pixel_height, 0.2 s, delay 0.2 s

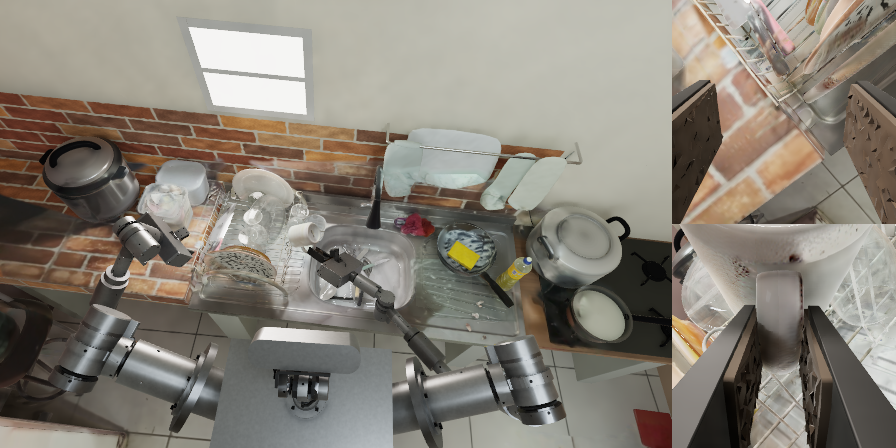R -47 1164 588, -79 11 60, 54 59 60, 13. L -428 1025 527, 8 94 32, 66 19 -72, 47. Camera 1328, 2 86 51, 100 -3 0

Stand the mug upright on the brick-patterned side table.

R316248202487495512487 L191240332505511492499
